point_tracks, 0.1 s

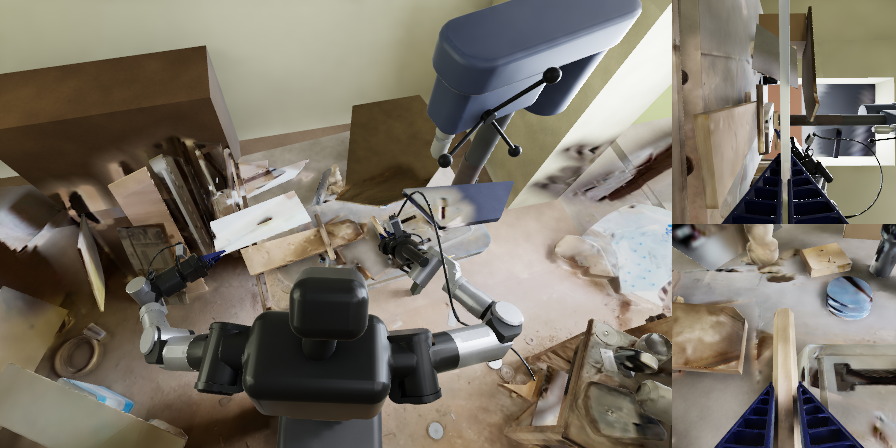R 174 34 1385, -41 -38 83, 88 -39 25, 19. L -396 99 1310, 80 -53 28, 0 -48 -88, 6. Camera 1315, 0 -47 -88
0: (400.7, 247.3, 1.286)
1: (378.4, 235.2, 1.380)
2: (387.4, 231.0, 1.390)
10: (191.8, 271.7, 1.276)
11: (221.9, 250.7, 1.299)
12: (223.9, 253.7, 1.321)

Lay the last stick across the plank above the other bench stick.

0: (390.3, 248.3, 1.283)
1: (370.4, 235.2, 1.379)
2: (375.1, 233.1, 1.384)
10: (191.8, 271.7, 1.276)
11: (222.1, 251.0, 1.301)
12: (223.7, 253.3, 1.319)
